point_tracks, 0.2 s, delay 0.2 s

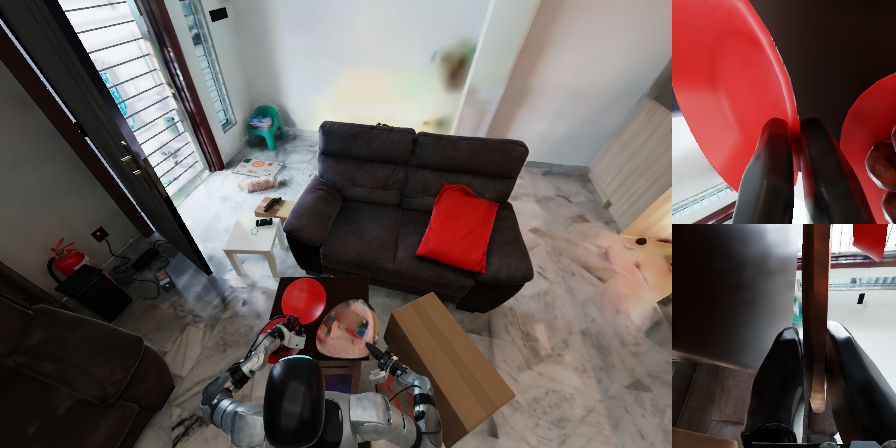R 114 434 948, -71 -37 60, -12 -77 -62, 11. L -145 353 971, 42 -11 90, -22 95 22, 7. Camera 1808, -2 -70 -71
0: (396.8, 369.7, 0.876)
1: (368.4, 348.2, 0.958)
2: (368.1, 343.9, 0.938)
10: (275.7, 337.5, 0.863)
11: (295.4, 324.3, 0.974)
12: (296.8, 317.9, 0.968)

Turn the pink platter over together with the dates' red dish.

0: (418.8, 372.1, 0.866)
1: (391.0, 345.9, 0.949)
2: (391.2, 343.1, 0.937)
10: (298.6, 325.6, 0.904)
11: (312.2, 316.1, 1.018)
12: (313.5, 311.2, 1.016)
